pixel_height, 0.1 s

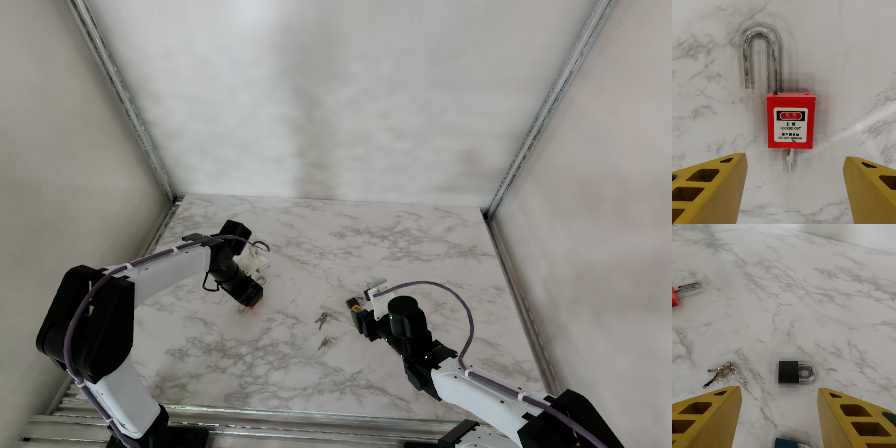R 91 709 380, -41 48 77, 88 -1 47, 47. L -223 761 439, 12 98 17, 80 0 -60, 57. Camera 825, 2 74 67, 100 -2 0

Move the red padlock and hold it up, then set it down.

R365302123503500503499 L246293064500500500501
